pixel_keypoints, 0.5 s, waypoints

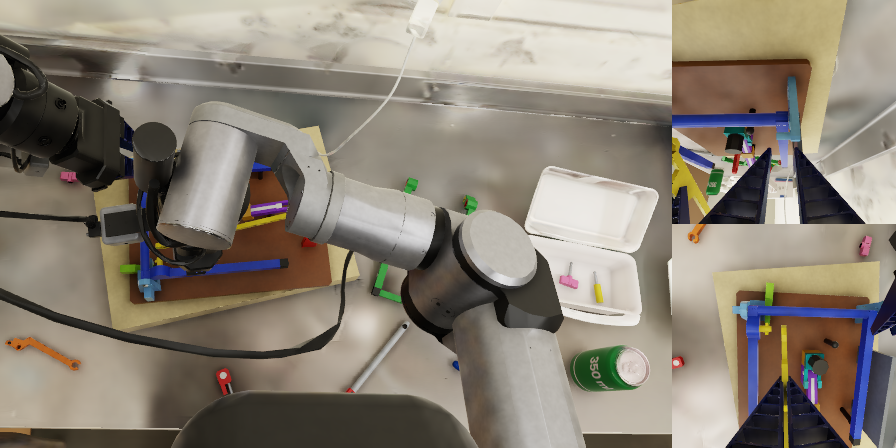R -201 16 748, -38 24 89, -17 -97 18, 6. L -273 -88 803, 41 23 89, -13 -95 30, 25. Camera 878, 14 -32 -94

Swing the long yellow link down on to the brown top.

R352476498347533497346512499 L250365500315388501316434499
